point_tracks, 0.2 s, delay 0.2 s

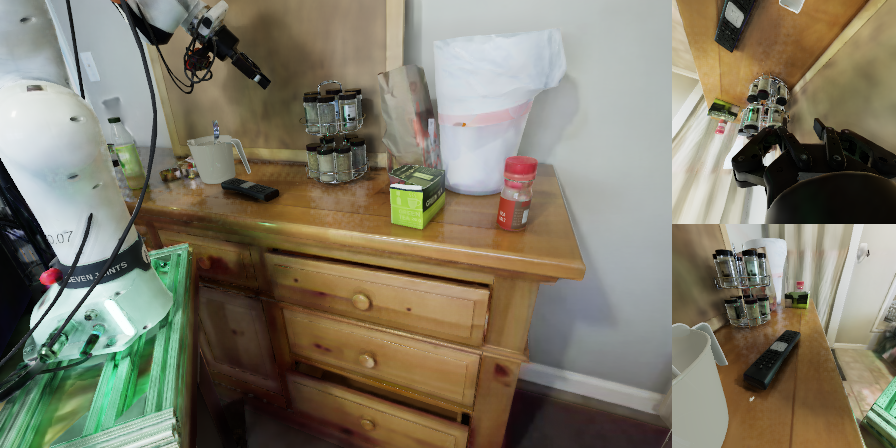R -196 -391 961, 71 58 39, -10 -47 88, 51. Camera 348, -8 -88 -46
0: (229.5, 49.8, 0.914)
1: (264.4, 84.7, 0.930)
2: (266.5, 82.0, 0.992)

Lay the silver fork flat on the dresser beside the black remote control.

0: (186.4, 45.4, 0.885)
1: (223.5, 85.8, 0.938)
2: (213.6, 85.7, 0.988)
